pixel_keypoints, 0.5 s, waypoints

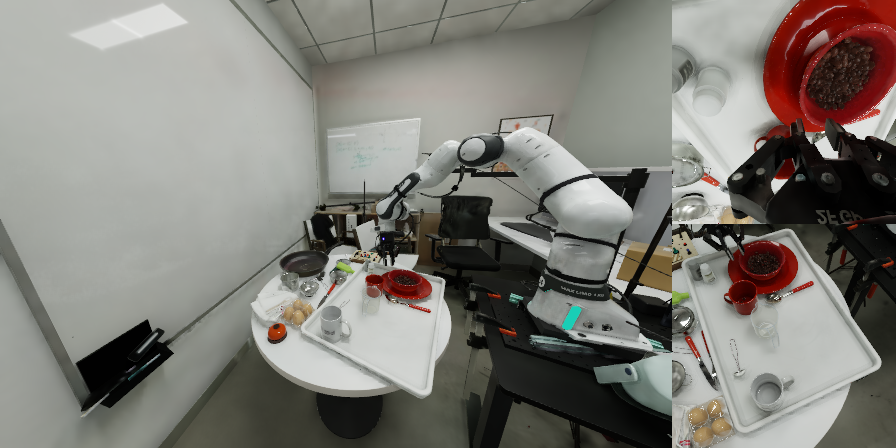R 276 208 987, 2 99 -15, 74 -12 -67, 32. Camera 585, -3 -97 -26

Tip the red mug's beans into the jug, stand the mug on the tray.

R553531435544564401555567420
